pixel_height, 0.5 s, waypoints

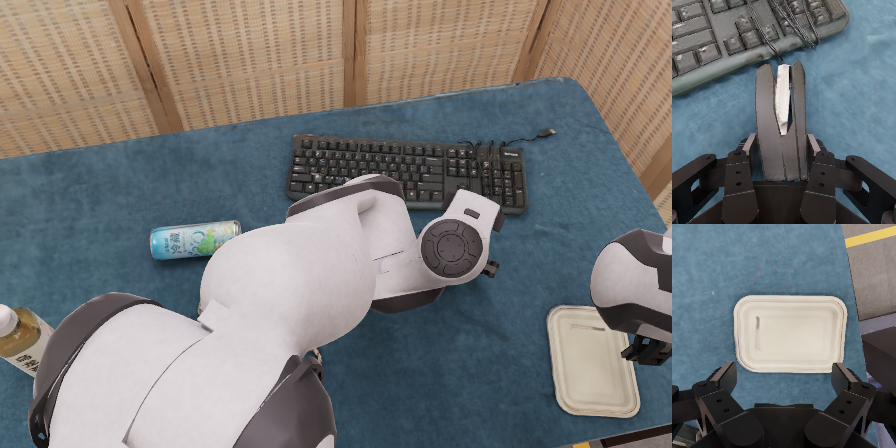R 402 745 290, 0 100 0, -8 0 -100, 85. L 209 855 457, 23 87 44, 88 0 -47, 41. Camera 879, 0 86 52, 100 0 0

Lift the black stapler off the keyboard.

R623321135500500500501 L458251044500502500489
